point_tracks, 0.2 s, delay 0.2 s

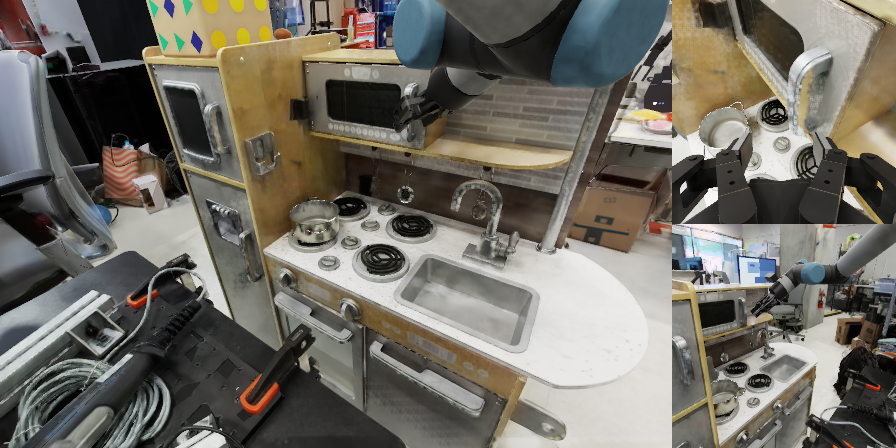R 148 -193 620, -27 17 95, 91 -26 31, 54. Camera 571, -5 -84 -54
0: (453.0, 85.5, 0.506)
1: (397.4, 125.1, 0.608)
2: (430.3, 118.7, 0.631)

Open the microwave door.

0: (444.9, 83.2, 0.525)
1: (392.3, 121.9, 0.627)
2: (424.3, 115.9, 0.651)
